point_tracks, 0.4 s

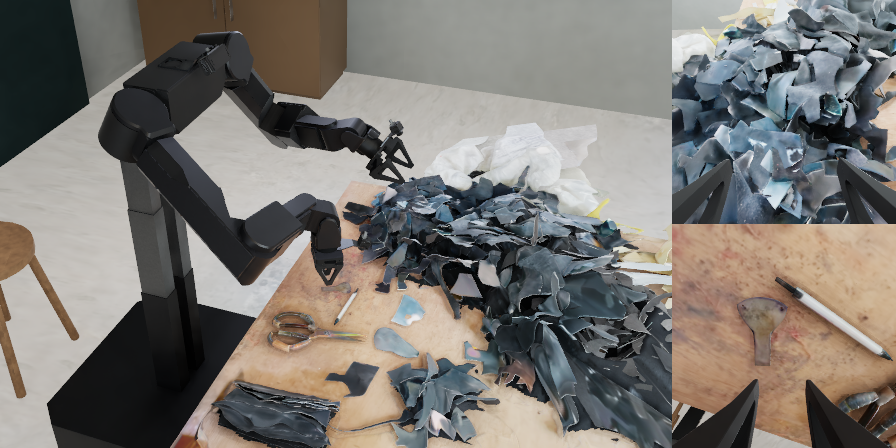R -20 127 1940, 2 83 56, 17 55 -82, 37. L 179 -135 2086, 80 60 6, -35 53 -77, 81. Camera 1257, 0 -83 -56
0: (326.4, 235.5, 1.873)
1: (325.8, 269.4, 1.963)
2: (329.4, 283.4, 1.916)
10: (368.1, 144.0, 2.079)
11: (399.2, 181.6, 2.047)
12: (410.0, 162.8, 2.125)

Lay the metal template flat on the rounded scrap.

0: (323.7, 235.6, 1.888)
1: (322.7, 268.6, 1.979)
2: (325.9, 282.8, 1.934)
10: (368.1, 144.0, 2.079)
11: (399.1, 181.7, 2.047)
12: (410.0, 162.7, 2.125)
